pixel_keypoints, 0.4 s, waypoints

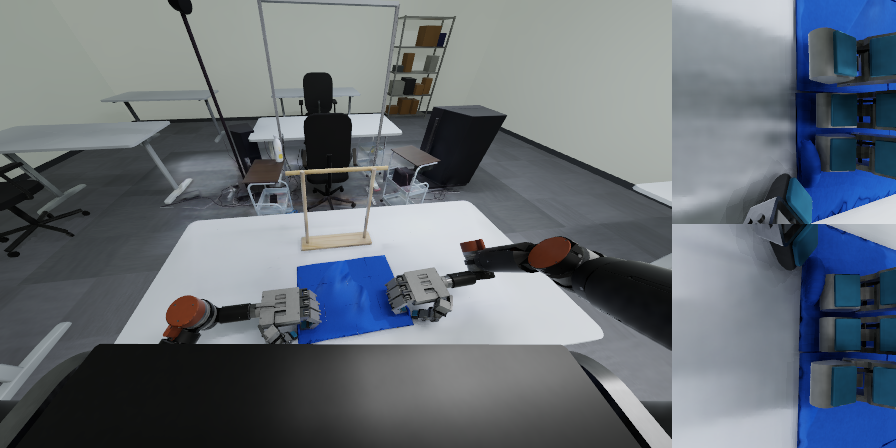R 254 319 678, -6 72 69, 91 32 -26, 10, tips -98 -71 132, -89 -95 125, -63 -111 121, -31 -112 102. L -119 360 634, 5 71 70, 77 -47 43, 10, tips -98 73 131, -87 96 123, -61 111 121, -27 109 93. Base. Head 0 43. Camera 707, 0 -72 -70

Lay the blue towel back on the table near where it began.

R584617473569637474574641478t500500500m500500500r500500500 L457647474467662474461669481t499500500i500500500m500500500 B500500500
